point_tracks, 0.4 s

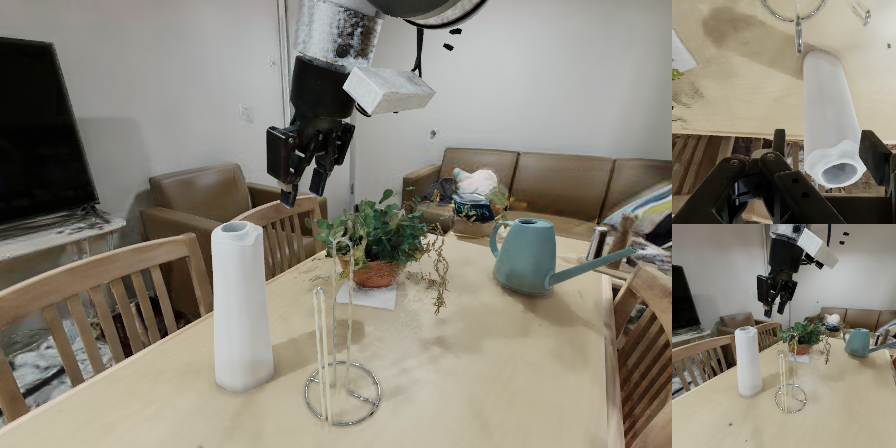R -45 -40 443, -23 82 52, -58 32 -75, 54. Camera 458, 0 -94 -35
0: (320.8, 105.1, 0.380)
1: (319.6, 188.1, 0.471)
2: (283.9, 201.8, 0.415)

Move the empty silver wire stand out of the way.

0: (351.7, 100.1, 0.371)
1: (347.1, 190.7, 0.452)
2: (318.9, 202.6, 0.400)
